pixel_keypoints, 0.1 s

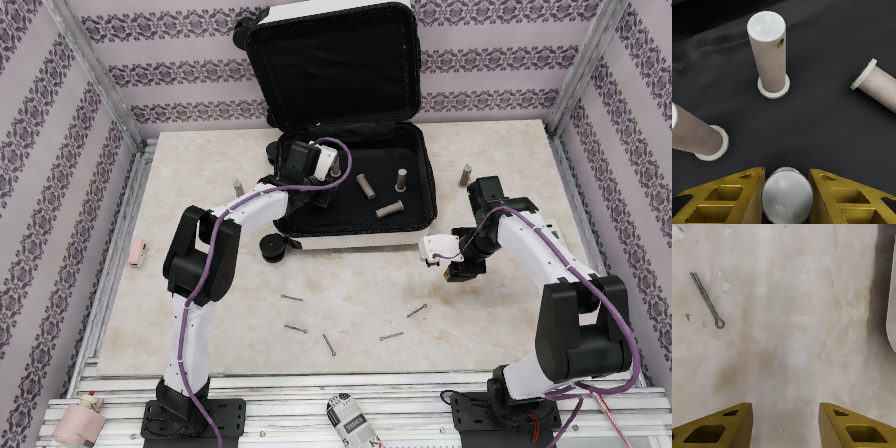R 234 87 976, -32 42 85, -10 -91 41, 31. L -29 -95 1135, 34 -14 93, 89 36 -27, 20. Camera 977, -4 -54 -84

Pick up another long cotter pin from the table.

R629539490605593488598564487 L469447498493444500485440496
